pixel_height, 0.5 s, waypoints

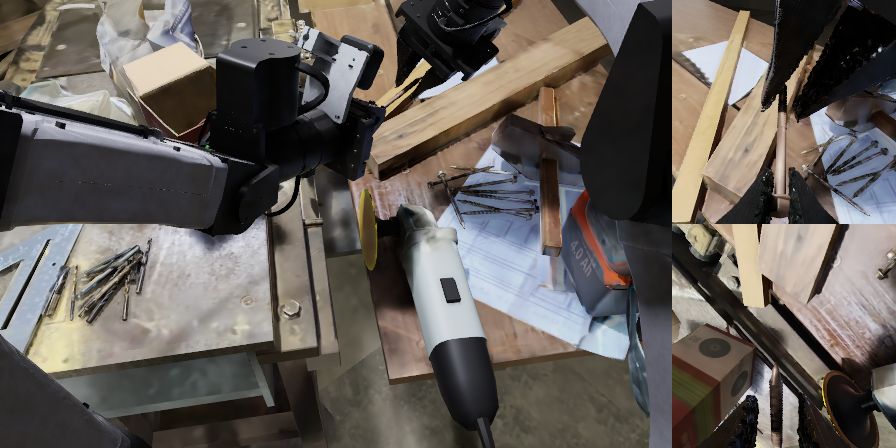R 65 392 535, -41 89 19, 67 43 -60, 22. L 19 395 488, 62 33 71, 76 -1 -65, 10. Camera 567, -4 77 64, 100 6 0

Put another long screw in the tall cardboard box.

R430063199507499502500 L358138160493503506490
